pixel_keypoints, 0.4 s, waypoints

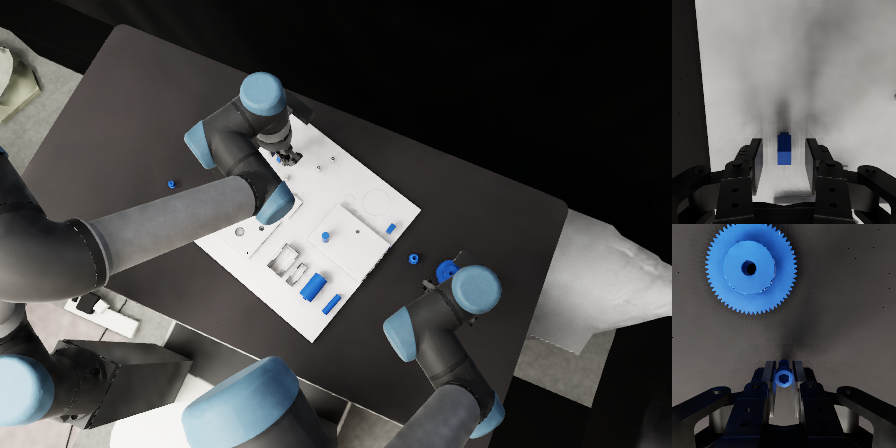R 222 171 1085, 0 25 97, 77 62 -15, 11. L -128 -157 1166, 0 25 97, 77 62 -15, 30. Camera 1130, 0 -24 -97

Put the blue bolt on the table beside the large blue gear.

R618612500595611501613631499 L438365500447401502441394498
